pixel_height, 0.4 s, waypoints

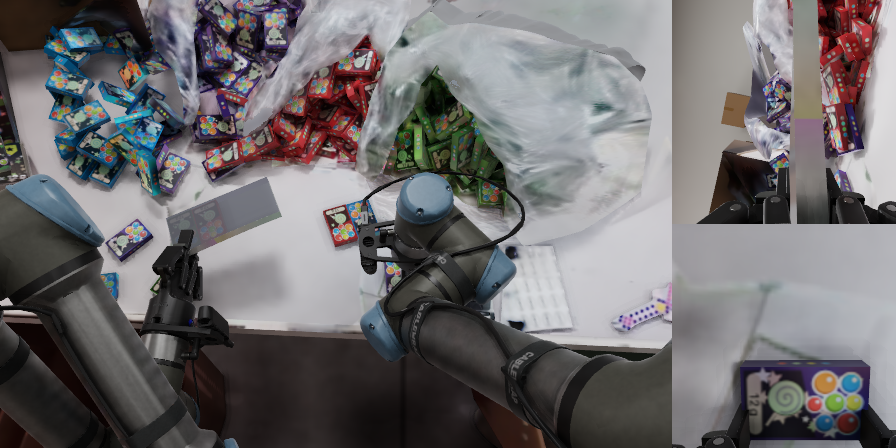R 130 1013 376, 0 100 0, -6 0 100, 70. L -249 899 399, 10 6 99, 21 97 -8, 23. Camera 1023, 0 90 43, 100 0 0

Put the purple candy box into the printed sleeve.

R403265053499498500499 L190240125500500500477
